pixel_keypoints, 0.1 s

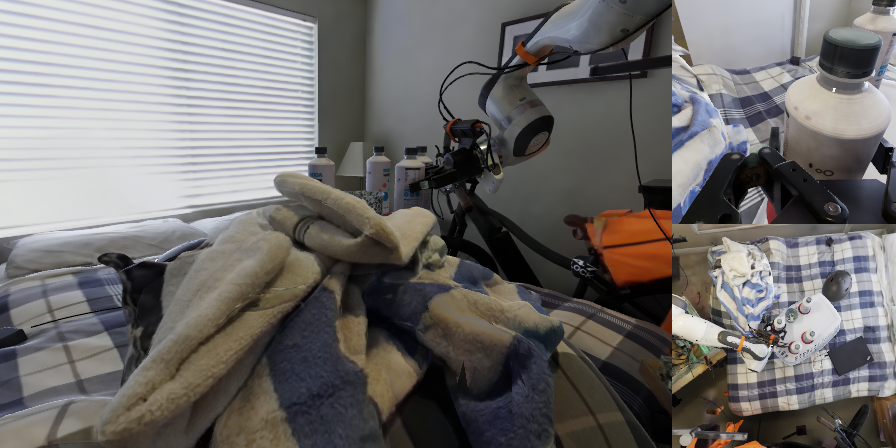R 164 -89 836, -93 36 -5, -15 -26 95, 72. Camera 479, 1 -97 -24

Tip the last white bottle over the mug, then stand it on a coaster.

R617417498578449488563439507
